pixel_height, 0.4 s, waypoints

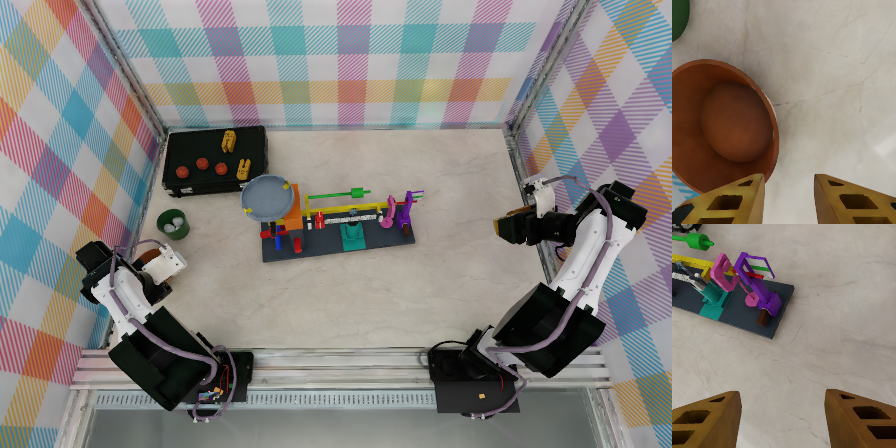R 353 719 422, -54 64 54, 82 26 51, 43. L -438 879 342, -3 92 38, 69 29 -66, 24. Camera 960, -1 87 50, 100 1 0

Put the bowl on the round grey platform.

R505220240500500500501 L159282073503499503501
